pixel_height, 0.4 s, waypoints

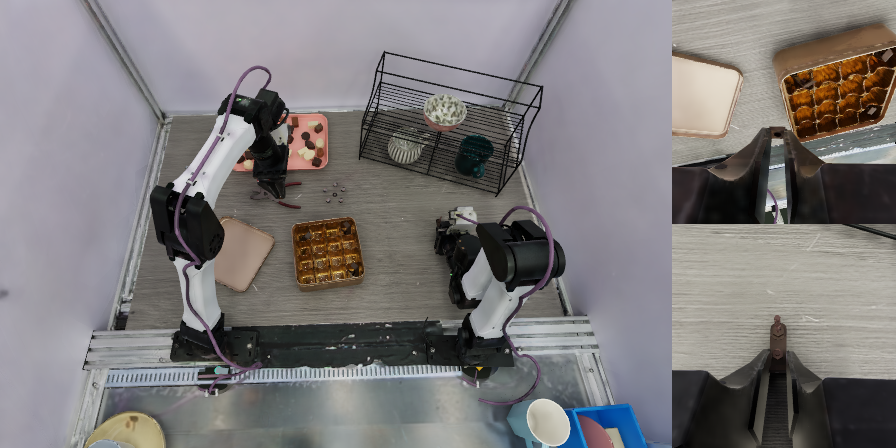R 286 921 450, -4 31 95, 100 0 4, 14. L -145 768 481, 17 98 3, 98 -17 -6, 12. Camera 939, -1 89 45, 100 1 0

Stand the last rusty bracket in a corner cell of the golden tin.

R442229018500500500486 L291202166500500499488
